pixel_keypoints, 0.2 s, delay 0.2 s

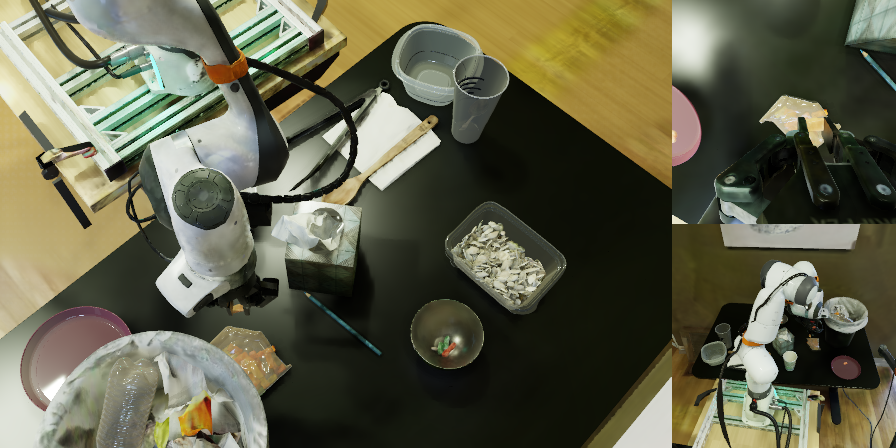R -150 127 1093, -1 46 89, 100 1 0, 22. Camera 1168, 0 -46 -89

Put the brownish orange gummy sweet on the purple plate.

R336568509346614508358615507
